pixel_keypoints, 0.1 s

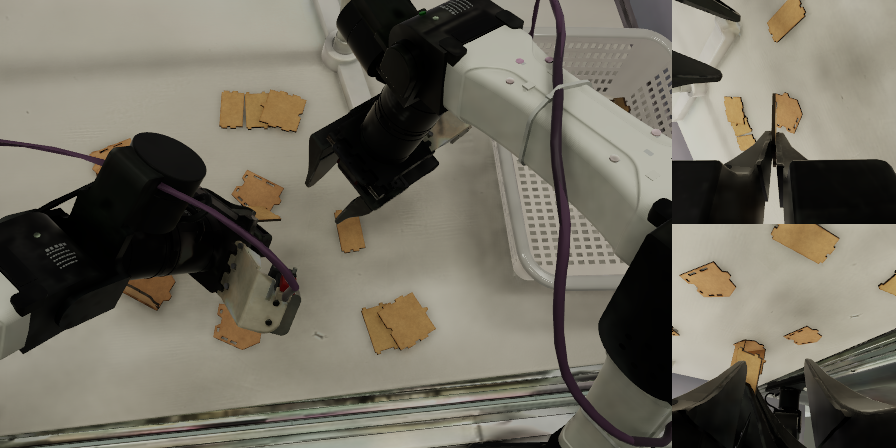R -4 -32 658, -30 39 87, 61 78 -14, 49. L -95 -5 638, 60 -3 80, -35 89 30, 2. Camera 719, 9 -37 -93

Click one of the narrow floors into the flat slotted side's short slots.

R530393471455419458498481489 L291495469383512481385488489
